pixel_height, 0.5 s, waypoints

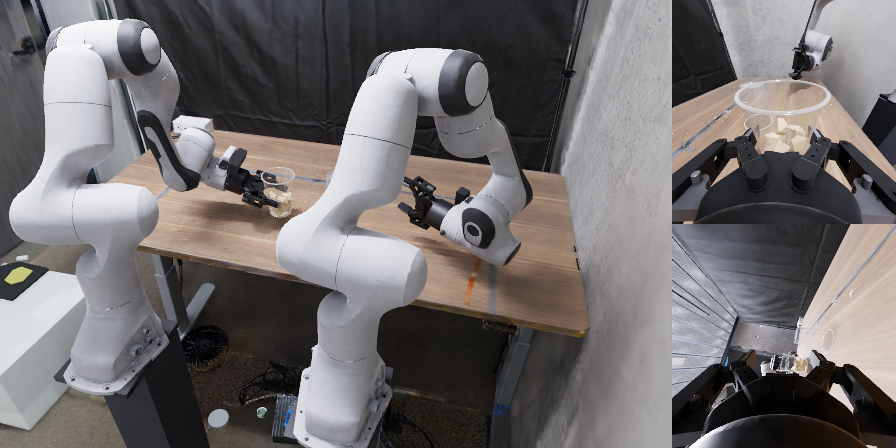R 174 704 1109, -71 -6 70, 7 98 16, 85. L -158 771 1199, 94 30 -16, -17 2 -99, 75. Camera 863, 0 59 81, 100 0 0

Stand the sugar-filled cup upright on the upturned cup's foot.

R402193159 L304157205498501499501
